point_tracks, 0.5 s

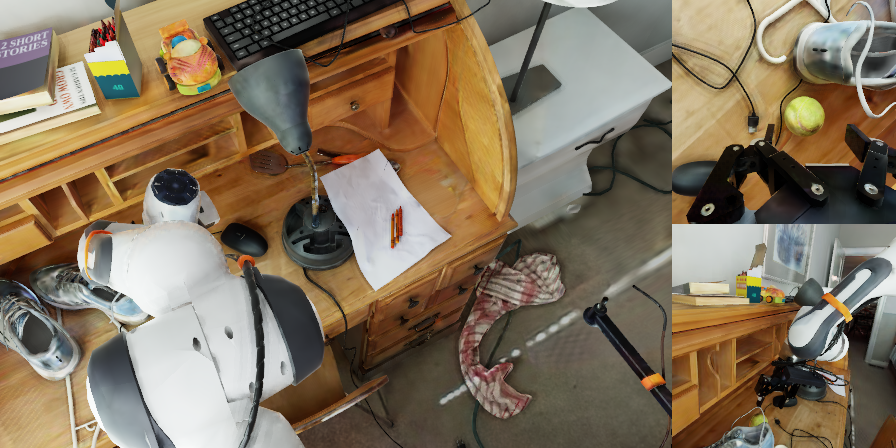R -348 68 1186, -31 36 88, -93 -31 -20, 80. Camera 1311, 0 -49 -87
0: (166.1, 237.1, 1.081)
1: (186.9, 265.2, 1.196)
2: (137.7, 250.1, 1.176)

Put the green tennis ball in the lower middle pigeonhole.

0: (165.8, 233.9, 1.087)
1: (186.1, 261.3, 1.203)
2: (137.2, 245.9, 1.182)
